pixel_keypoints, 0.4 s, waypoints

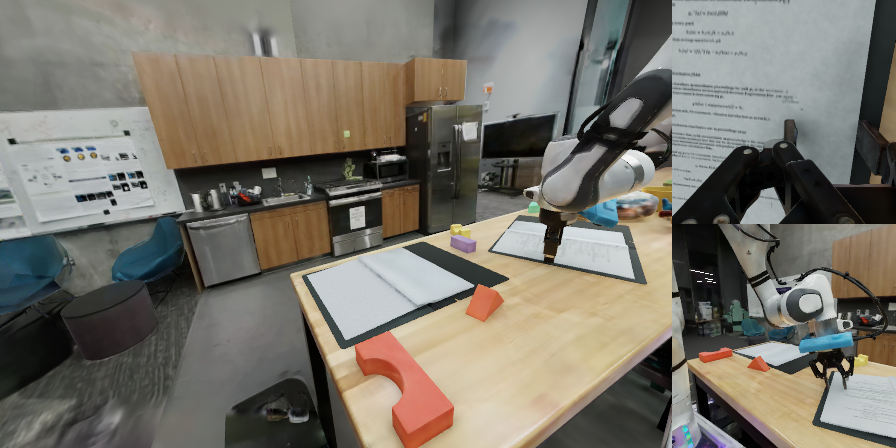R 633 91 678, 27 86 43, -67 49 -56, 45. Camera 369, -10 -95 -30

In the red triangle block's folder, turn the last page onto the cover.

R719496478715533489712553504
